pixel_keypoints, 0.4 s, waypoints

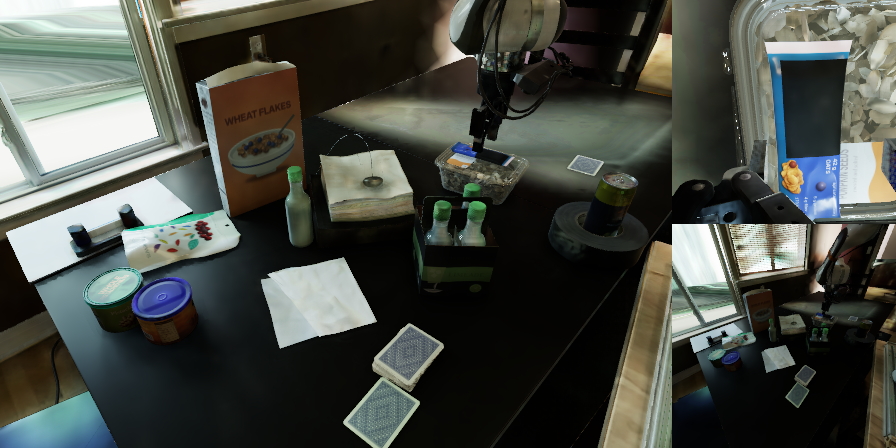R 332 -180 952, 3 81 59, -64 47 -61, 70. Camera 534, -3 -80 -59

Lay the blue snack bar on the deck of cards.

R654315524652382520637401525
